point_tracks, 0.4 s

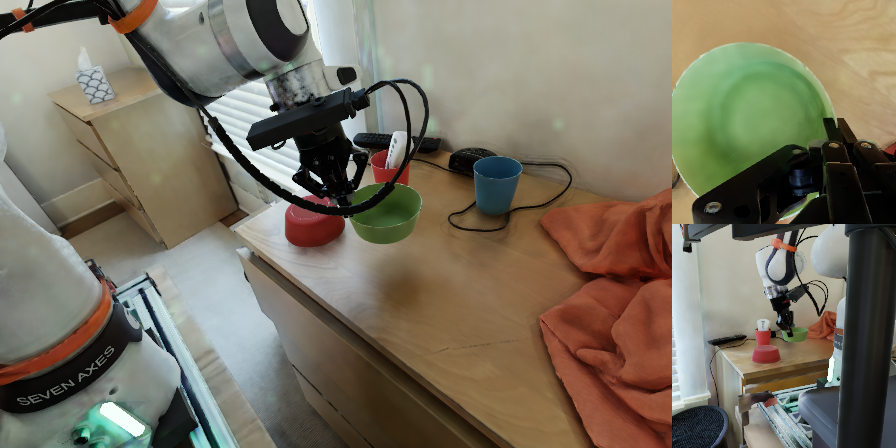R 18 -24 597, 36 86 36, -91 23 35, 3. Camera 442, -16 -78 -61
0: (319.5, 137.5, 0.554)
1: (354.2, 206.9, 0.593)
2: (340.7, 210.4, 0.601)

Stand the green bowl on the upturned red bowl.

0: (274.2, 109.9, 0.561)
1: (311.7, 179.8, 0.603)
2: (300.7, 183.3, 0.609)
